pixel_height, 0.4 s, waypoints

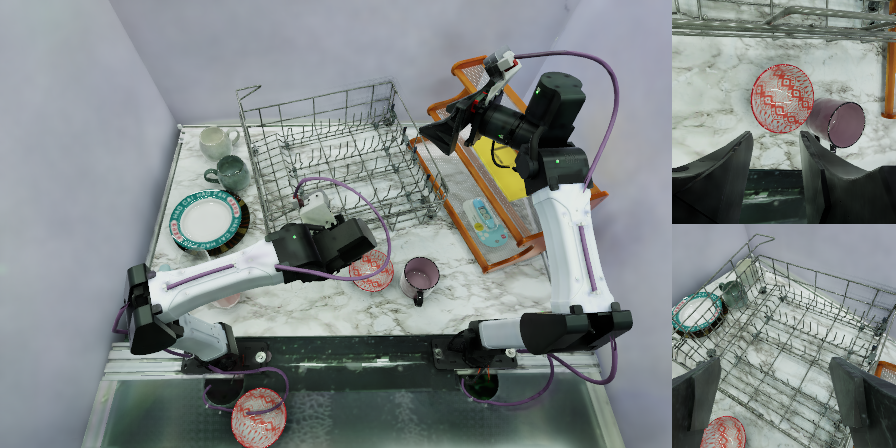R 203 512 531, -74 13 66, 67 9 73, 90. L 21 732 351, 16 72 68, 88 -41 23, 40. Camera 956, 1 87 50, 100 -1 0

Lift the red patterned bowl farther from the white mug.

L355287093471471505499
